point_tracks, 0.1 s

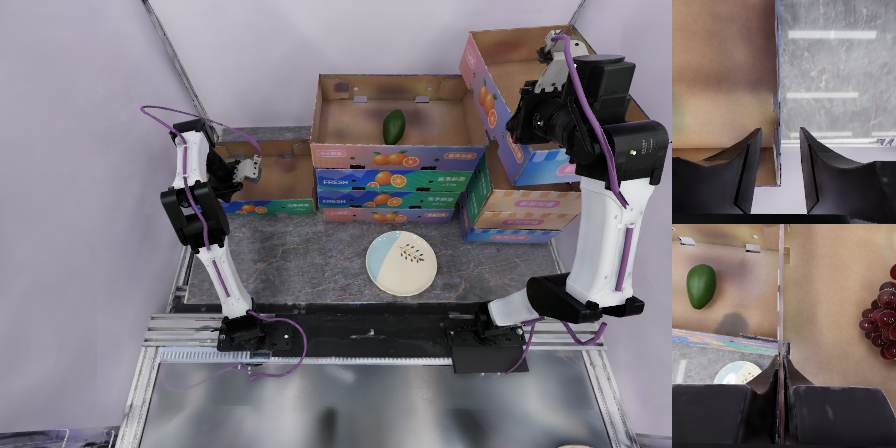R 339 -194 644, -5 -53 85, 100 -8 1, 3. L -321 -92 1015, 31 48 82, 0 86 -50, 36. Camera 955, -5 -49 -87
0: (550.1, 142.7, 0.542)
1: (507.0, 123.0, 0.644)
2: (519.2, 122.1, 0.644)
10: (204.7, 169.2, 0.916)
11: (228.2, 201.3, 1.001)
12: (231.2, 186.0, 1.029)

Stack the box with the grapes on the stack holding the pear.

0: (557.3, 133.6, 0.551)
1: (519.0, 112.3, 0.650)
2: (529.5, 111.9, 0.650)
10: (204.6, 169.2, 0.916)
11: (228.1, 201.3, 1.001)
12: (231.2, 186.1, 1.029)
